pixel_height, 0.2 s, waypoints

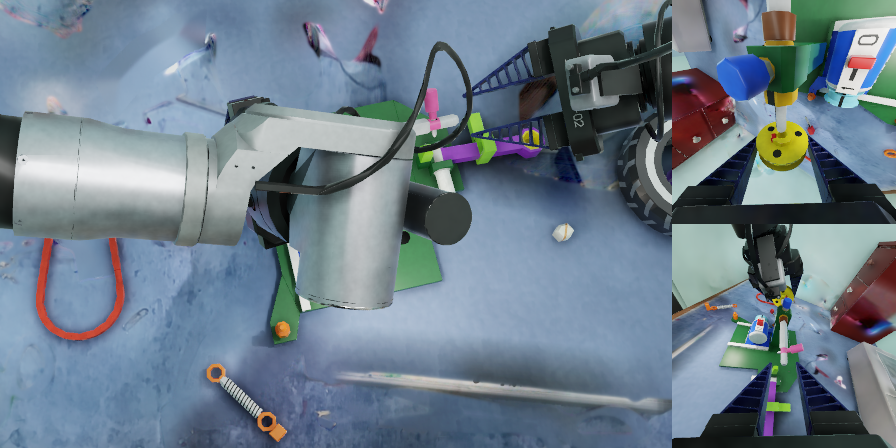R 156 713 311, -90 43 -9, -22 -28 94, 38. L -75 730 262, -31 85 41, 21 49 -85, 67. Camera 858, 2 96 27, 100 -3 0

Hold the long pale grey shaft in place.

R477114145500500500501 L240165128500500500459
